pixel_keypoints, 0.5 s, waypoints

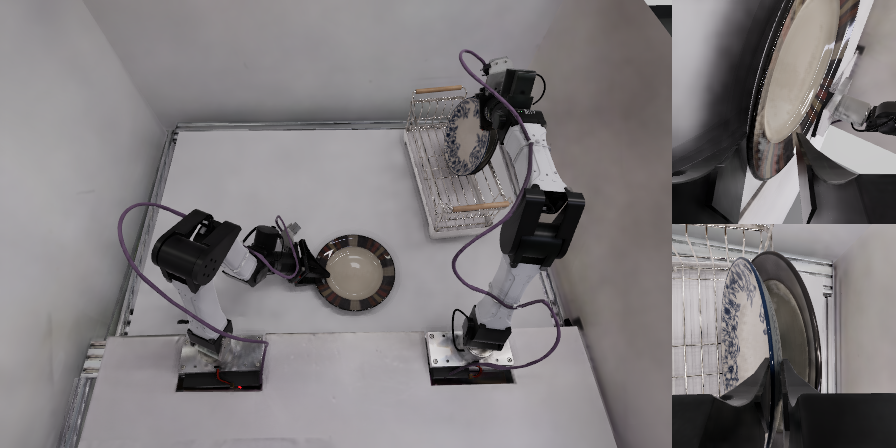R 401 -286 973, 9 -46 89, 97 -15 -18, 8. L -39 141 1001, 85 9 52, 49 -53 -70, 36. Camera 976, 0 -48 -87

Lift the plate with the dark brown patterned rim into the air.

R663356497646343497654341498 L446575500492569497480584503
